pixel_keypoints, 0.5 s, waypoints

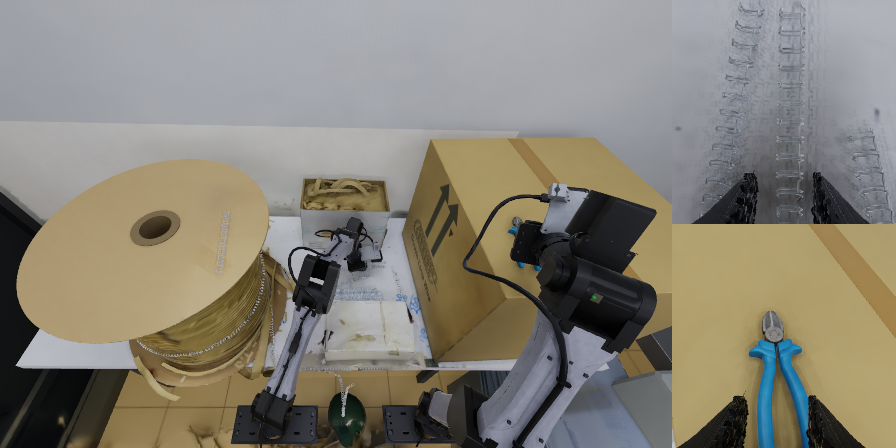R 374 20 521, 39 -22 90, 92 18 -35, 32. L 102 164 1098, 39 50 78, 11 81 -57, 29. Camera 959, 2 -64 -76

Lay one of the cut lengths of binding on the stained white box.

R722546499683511501720519497 L516544501526567509526560493
